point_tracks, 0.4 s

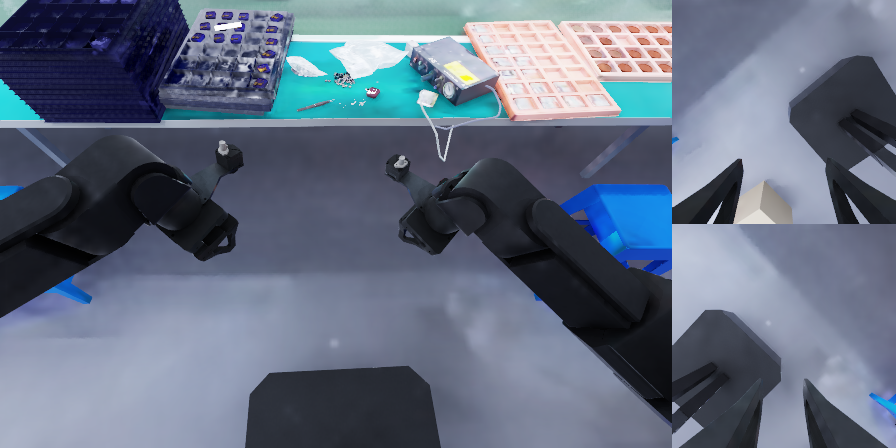R 125 10 500, -26 27 93, 68 -64 37, 31. L -186 15 454, 10 37 92, 79 53 -30, 63. Base. Camera 603, 1 -50 -87
0: (456.2, 207.2, 0.389)
1: (401.6, 240.1, 0.490)
2: (419.4, 220.5, 0.510)
10: (164.2, 197.8, 0.343)
11: (232.7, 249.0, 0.441)
12: (195.8, 219.3, 0.466)
base: (0.000, 0.000, 0.000)

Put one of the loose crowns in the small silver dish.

0: (456.3, 207.4, 0.389)
1: (401.6, 240.2, 0.490)
2: (419.4, 220.6, 0.510)
10: (164.3, 197.6, 0.343)
11: (232.7, 248.8, 0.442)
12: (196.0, 219.2, 0.466)
base: (0.020, -0.002, 0.000)
